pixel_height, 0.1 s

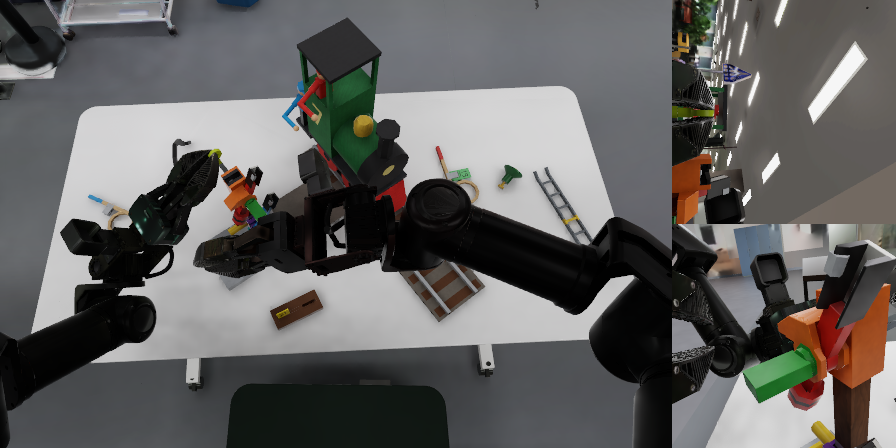R -201 614 193, -90 43 -8, 43 90 -6, 21. L -202 582 357, 68 -49 54, 61 -2 -79, 6. Camera 856, -1 92 39, 100 1 0

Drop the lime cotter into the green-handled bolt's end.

R225263235503499496526 L211158274500501500513
